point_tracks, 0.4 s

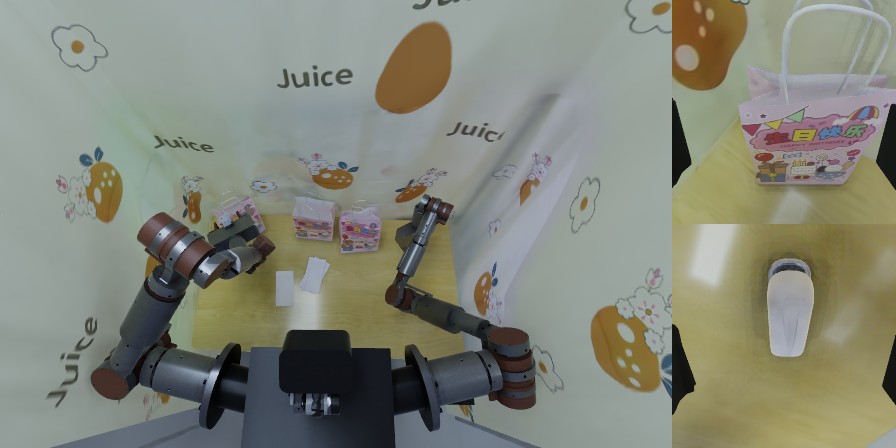R 297 76 1312, 6 51 86, 89 -42 18, 72. L -359 -9 1120, -42 -41 81, 86 -47 21, 72. Camera 1309, 1 -40 -92
0: (416.5, 228.2, 1.209)
1: (402.1, 248.6, 1.304)
2: (422.0, 238.5, 1.321)
10: (234.7, 237.5, 1.024)
11: (240.9, 215.0, 1.130)
12: (215.3, 227.9, 1.111)

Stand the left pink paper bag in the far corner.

10: (233.4, 234.1, 1.064)
11: (238.2, 213.4, 1.169)
12: (216.4, 224.0, 1.152)
